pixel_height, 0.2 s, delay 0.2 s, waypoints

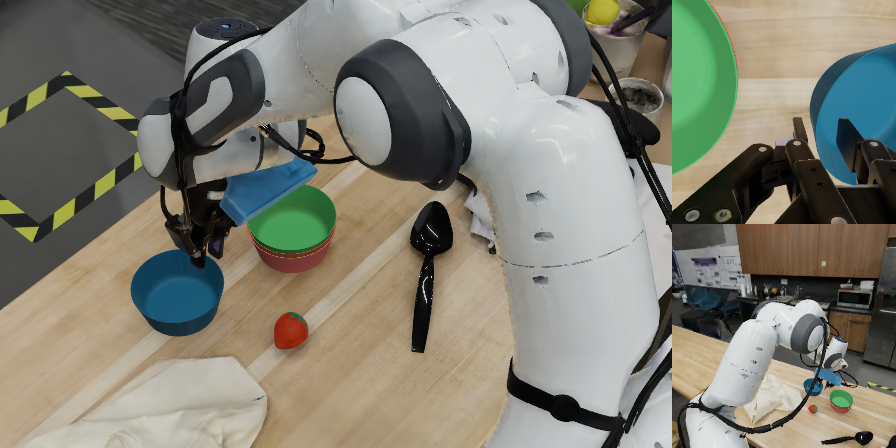R -168 1101 896, -13 98 -15, -63 -20 -75, 29. Camera 1157, 0 76 65, 100 0 0

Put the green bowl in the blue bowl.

R236223105518500484501
